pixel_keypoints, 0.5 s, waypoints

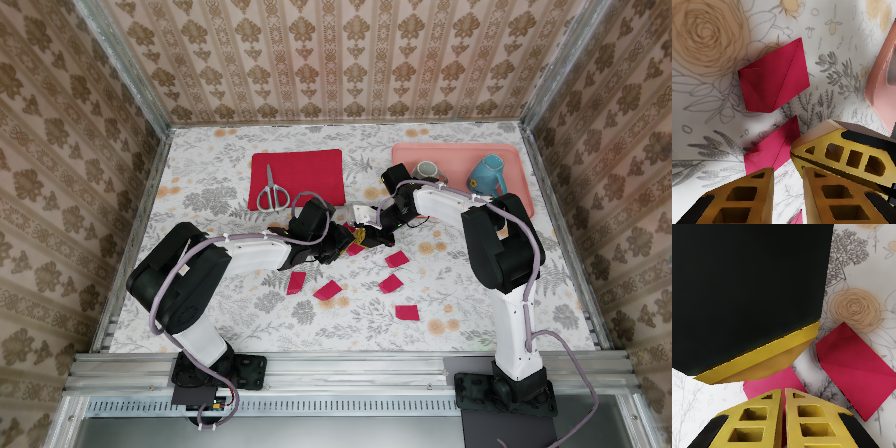R 59 43 927, -68 50 54, -17 -82 55, 0. L 28 47 906, 58 4 81, 60 -70 -39, 14. Camera 851, -2 -50 -87

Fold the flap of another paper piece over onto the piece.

R558483488521522487520512486 L475534487510525488500542490
